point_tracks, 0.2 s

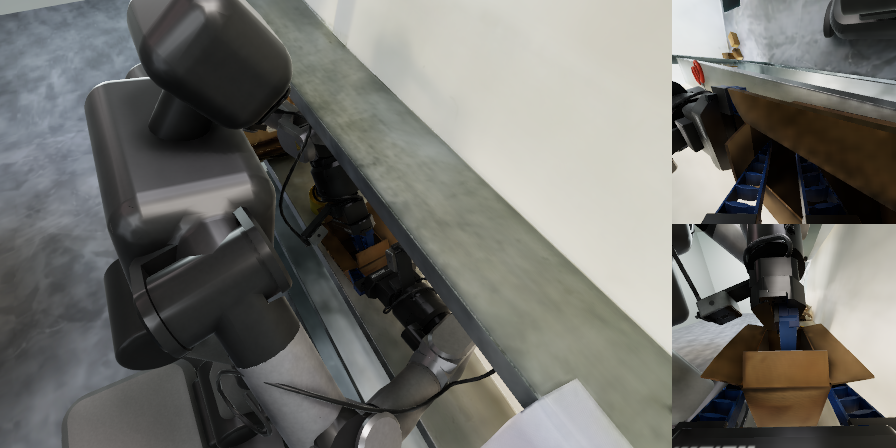R 65 63 916, -52 -55 65, 85 -40 34, 82. L 69 70 921, 34 89 31, -45 -14 88, 31. Camera 825, 0 -64 -77
0: (399.4, 288.6, 0.838)
1: (345.8, 262.9, 0.899)
2: (384.4, 243.0, 0.933)
10: (349.5, 206.8, 0.883)
11: (361.6, 253.5, 0.944)
12: (373.5, 258.3, 0.899)

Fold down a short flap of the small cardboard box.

0: (399.4, 288.6, 0.838)
1: (348.5, 261.5, 0.901)
2: (381.9, 244.3, 0.931)
10: (341.7, 194.6, 0.889)
11: (360.6, 244.8, 0.926)
12: (369.9, 244.7, 0.885)
